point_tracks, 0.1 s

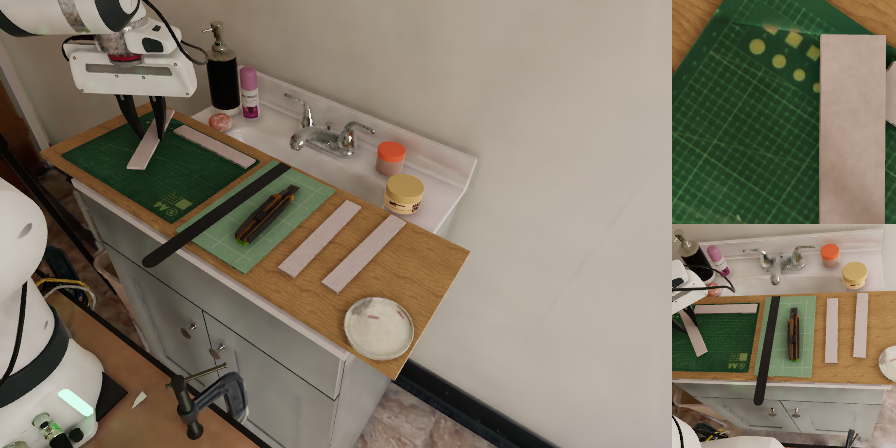R -353 -176 823, -5 72 69, 100 3 3, 29. Camera 533, 7 -71 -70
0: (133.9, 72.0, 0.740)
1: (138.5, 131.8, 0.822)
2: (164.5, 132.9, 0.824)

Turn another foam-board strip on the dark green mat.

0: (151.3, 75.3, 0.736)
1: (153.8, 137.0, 0.813)
2: (177.2, 133.8, 0.826)
